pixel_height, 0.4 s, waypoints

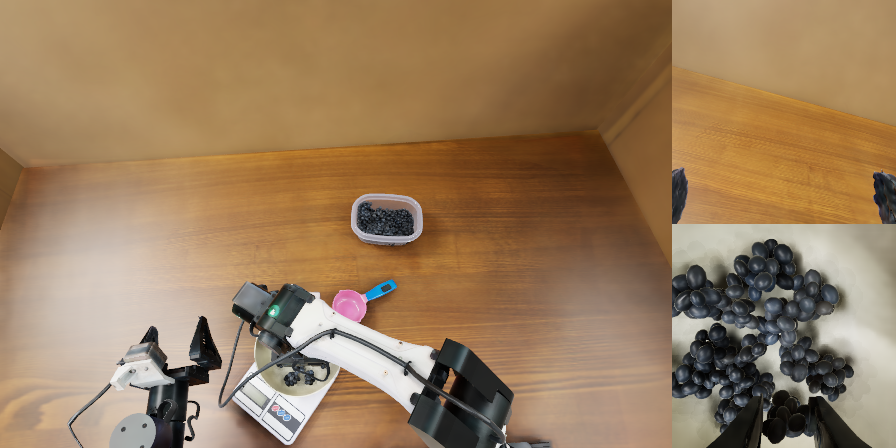R -61 770 133, 4 100 -3, 100 -4 2, 19. L -274 670 156, -10 8 99, 96 -25 12, 88. Camera 865, -1 88 47, 100 1 0

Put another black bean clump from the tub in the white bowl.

R306357093501501502499 L178328195500500500500
